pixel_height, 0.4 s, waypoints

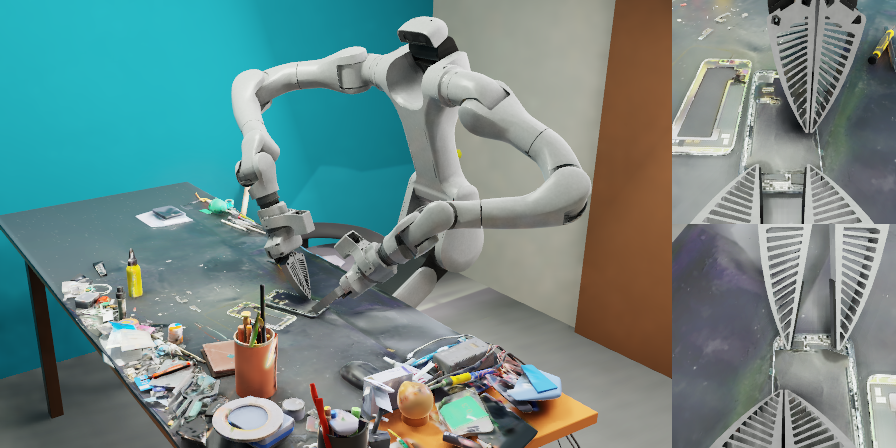R -78 804 1690, 35 91 -21, -50 0 -86, 0. L -33 806 1632, -61 70 37, 52 0 86, 36. Base. Camera 830, 0 34 94, 100 0 0

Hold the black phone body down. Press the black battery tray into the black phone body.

R305288045499500499500 L321301033501500500499 B500500501
